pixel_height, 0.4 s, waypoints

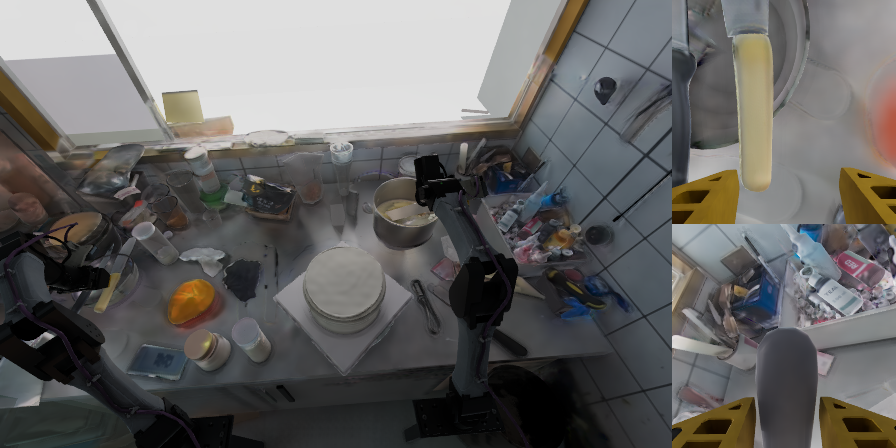R 359 595 607, 80 43 43, 16 54 -83, 28. L -714 706 392, -3 96 29, 99 -1 12, 47. Camera 880, -3 76 65, 100 3 0

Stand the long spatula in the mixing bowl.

R464196284499499500524 L096284175500500500501
